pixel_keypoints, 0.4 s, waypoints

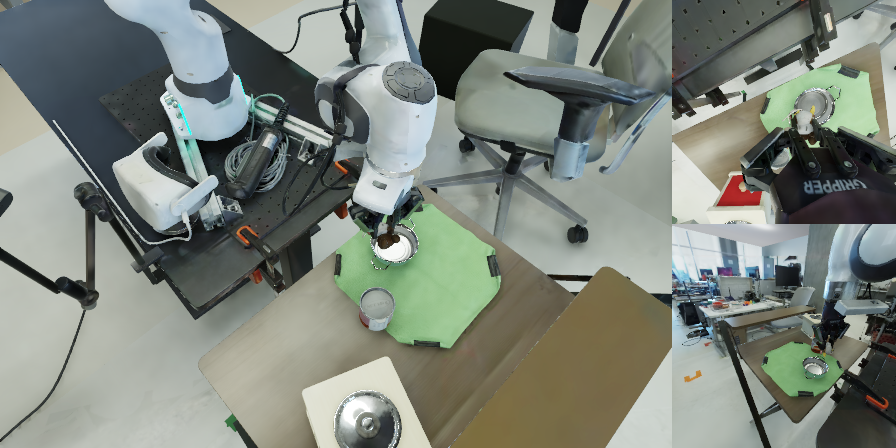R 87 10 845, -1 55 83, 94 -28 20, 31. Camera 810, 0 -57 -82

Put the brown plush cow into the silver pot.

R564440529553502527562497520
